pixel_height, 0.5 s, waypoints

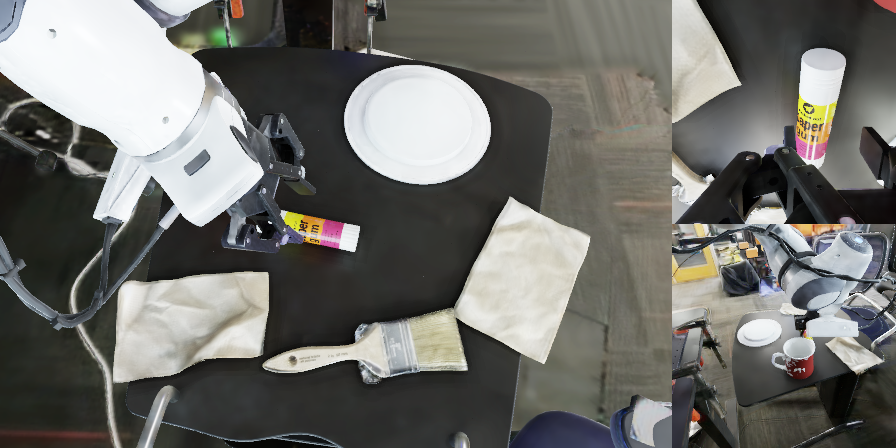R -37 508 266, 43 90 4, 22 -15 96, 51. Camera 560, 1 90 45, 100 -1 0

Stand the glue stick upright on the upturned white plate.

R302228019499501499501
